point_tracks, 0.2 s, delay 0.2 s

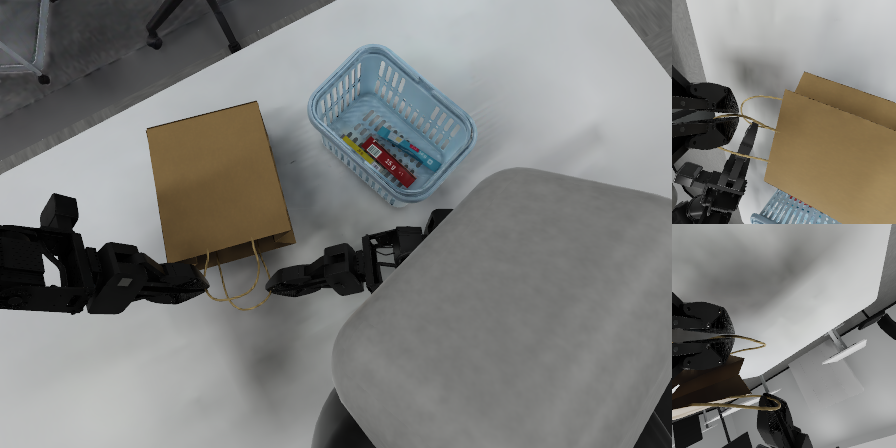R -114 113 743, -92 25 29, -38 -55 -75, 3. L -212 98 654, 58 19 80, 64 -71 -30, 3. Camera 845, 0 -17 -99
0: (334.2, 272.5, 0.708)
1: (275.4, 289.8, 0.751)
2: (269.0, 284.2, 0.734)
10: (127.3, 280.1, 0.558)
11: (205.7, 281.1, 0.650)
12: (197.7, 290.9, 0.657)

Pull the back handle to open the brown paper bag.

0: (334.0, 270.8, 0.707)
1: (274.8, 287.8, 0.749)
2: (269.3, 282.8, 0.734)
10: (120.7, 278.3, 0.544)
11: (200.5, 278.3, 0.639)
12: (193.5, 286.7, 0.645)
